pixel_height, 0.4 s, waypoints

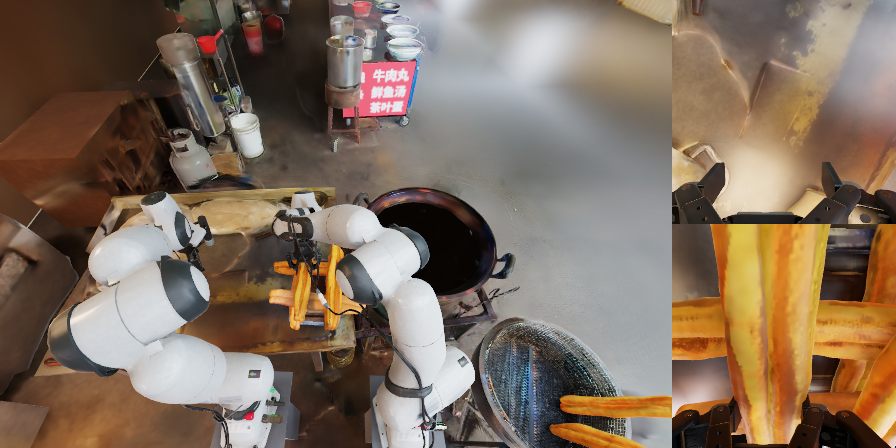R -130 1020 545, -3 89 -45, 100 2 -3, 53. L -522 924 547, -1 100 0, 49 0 -87, 90. Camera 1156, 0 78 62, 100 0 0

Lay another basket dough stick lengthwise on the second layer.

R301277128498500506499 L199262232
